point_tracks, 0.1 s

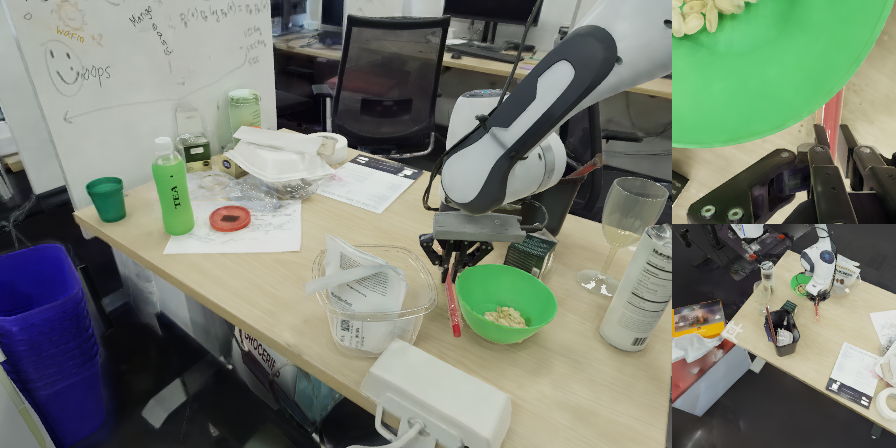R 214 98 819, -2 84 54, -100 -6 7, 13. Camera 533, 2 -84 -54
0: (460.0, 222.2, 0.754)
1: (457.9, 276.5, 0.818)
2: (440.2, 275.3, 0.820)

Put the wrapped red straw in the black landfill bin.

0: (457.0, 221.5, 0.760)
1: (454.8, 275.6, 0.823)
2: (438.1, 274.4, 0.825)
